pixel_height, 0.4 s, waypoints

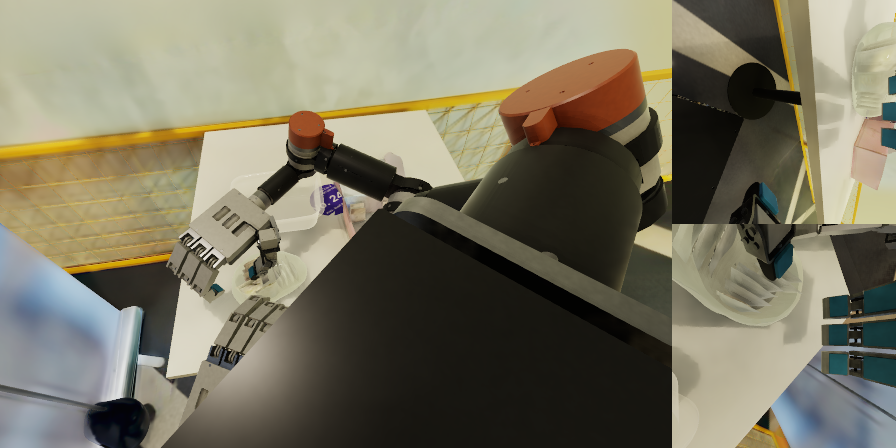R -220 608 318, -16 99 3, 93 14 35, 49, tips -99 -59 140, -108 -124 141, -80 -138 137, -53 -154 134. L -118 686 143, 34 87 34, -26 -26 93, 145, tips -106 36 147, -156 203 128, -127 221 127, -100 244 120. Base. Head -52 53. Camera 690, -1 80 60, 100 1 0

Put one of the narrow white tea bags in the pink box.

R245279078483501493501t500500500m500500500r500501500 L281375004500500500499i500501500m500500500r500500500 B500500500 E501499
